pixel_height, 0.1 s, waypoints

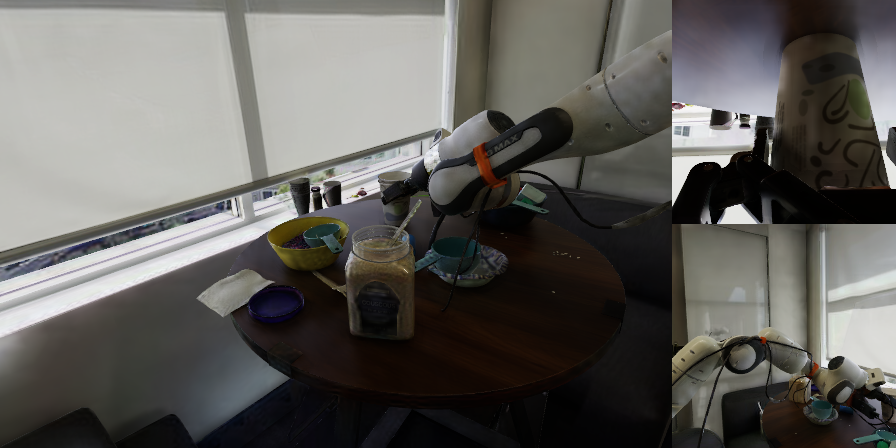R 131 319 939, -47 59 65, -81 1 -59, 86. Camera 389, -3 38 93, 100 8 0

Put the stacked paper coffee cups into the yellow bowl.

R397197070500500500495
